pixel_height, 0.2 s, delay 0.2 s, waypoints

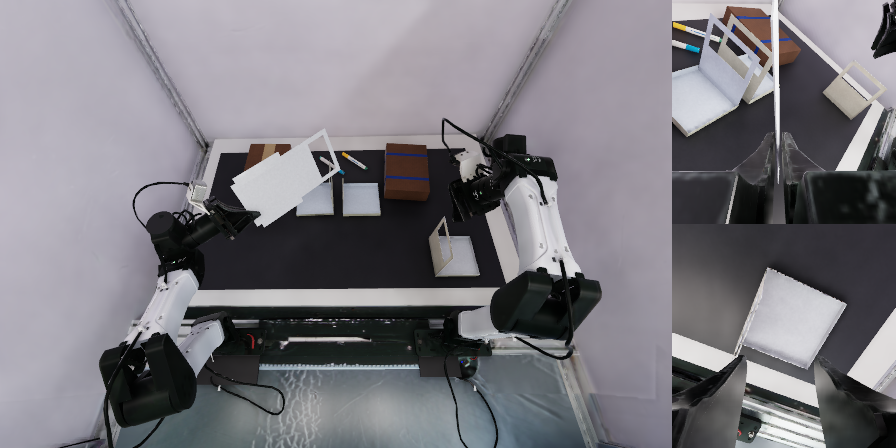R 320 646 396, -17 91 37, 91 0 42, 48. L -232 610 382, 78 -3 63, 55 -47 -69, 2. Camera 855, -2 87 49, 100 3 0

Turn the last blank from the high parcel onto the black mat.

R463212208500500500501 L270228221434544475499
